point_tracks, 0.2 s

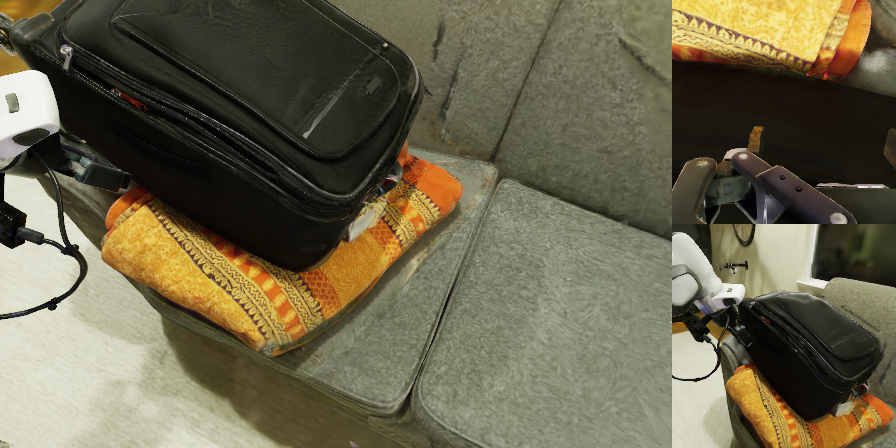R -325 -77 683, 23 11 97, -88 -41 25, 88. Camera 840, 0 -52 -85
0: (32.1, 147.0, 0.567)
1: (133.2, 184.2, 0.670)
2: (74.6, 154.6, 0.697)

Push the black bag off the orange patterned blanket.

0: (67.1, 142.2, 0.600)
1: (160.1, 175.2, 0.702)
2: (103.4, 147.6, 0.730)
